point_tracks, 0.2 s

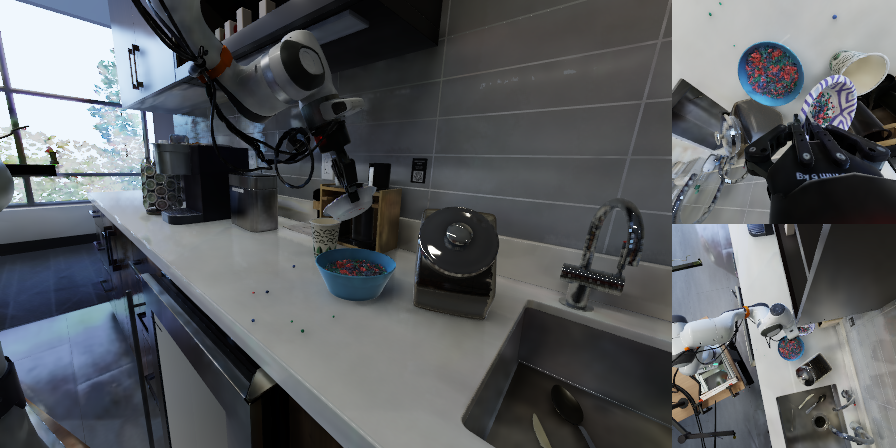R 41 -64 638, 35 91 23, -21 -17 96, 12. Camera 433, 3 -97 -23
0: (335.1, 146.6, 0.610)
1: (355.2, 197.0, 0.622)
2: (351.6, 196.0, 0.653)

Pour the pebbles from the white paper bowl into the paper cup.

0: (319.4, 143.9, 0.633)
1: (345.9, 188.7, 0.634)
2: (344.0, 189.8, 0.654)
